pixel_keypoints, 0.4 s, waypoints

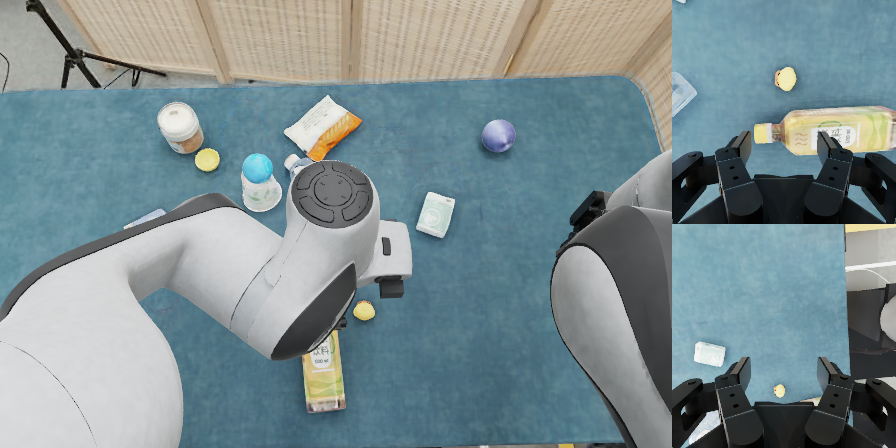R 258 64 534, -1 39 92, -11 92 -38, 60. L -3 98 708, 0 38 92, 5 92 -38, 60. Camera 836, 0 -38 -93

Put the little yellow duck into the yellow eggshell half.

R794528504730532505735642502 L537588609533653596529584590
